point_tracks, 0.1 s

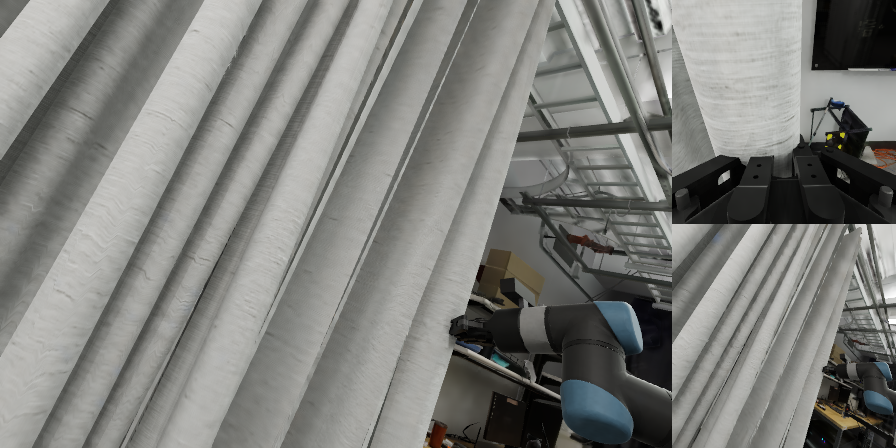R 214 213 743, -71 22 67, 69 44 58, 7. Camera 471, 40 -89 20
0: (506.8, 330.7, 0.663)
1: (441.4, 331.0, 0.735)
2: (448.6, 334.8, 0.751)

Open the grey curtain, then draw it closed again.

0: (502.2, 327.9, 0.650)
1: (437.0, 328.6, 0.725)
2: (442.6, 331.5, 0.737)
